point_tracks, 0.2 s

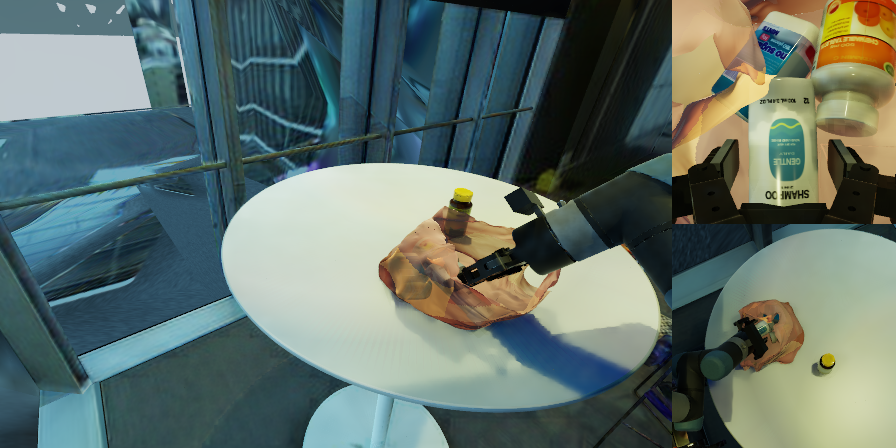R 207 96 538, -65 50 56, 67 4 74, 57. Camera 393, 2 -87 -50
0: (534.8, 249.0, 0.470)
1: (452.5, 284.9, 0.509)
2: (470.5, 280.5, 0.566)

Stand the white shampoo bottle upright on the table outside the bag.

0: (528.8, 253.1, 0.475)
1: (447.7, 288.4, 0.514)
2: (466.1, 283.6, 0.571)
